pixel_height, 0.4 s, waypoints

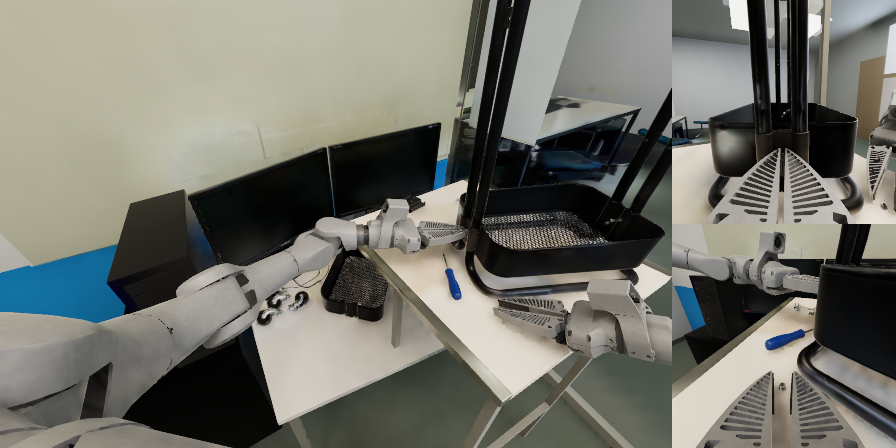R 321 529 379, -66 42 63, 69 1 72, 23. L 278 444 550, 100 7 2, 2 0 -100, 2. Base. Head 13 36. Camera 547, -5 58 81, 100 9 0

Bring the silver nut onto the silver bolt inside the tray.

R504309016500500499499 L461232104500500500501 B500500500 E500500
